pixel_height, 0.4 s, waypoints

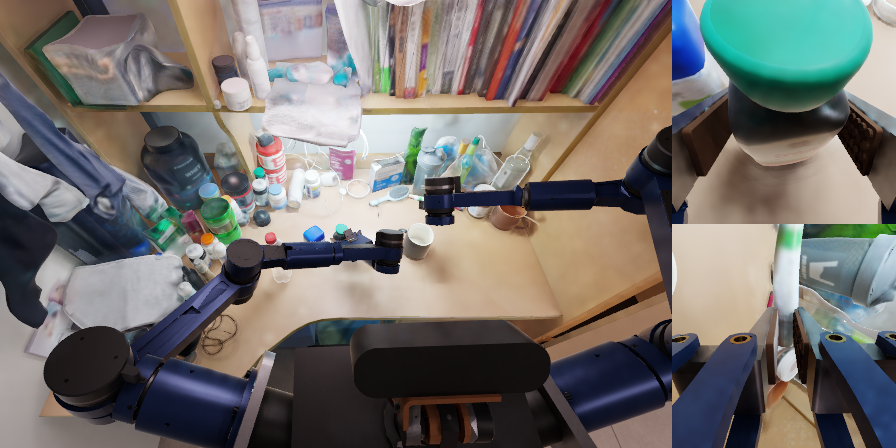R 327 792 617, 29 68 68, 2 -71 70, 10. L 17 932 569, -35 65 67, 89 1 46, 57. Camera 985, 0 83 56, 100 0 0

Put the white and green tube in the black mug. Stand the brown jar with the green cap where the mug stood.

R435200220494439451490 L340237053500500500477
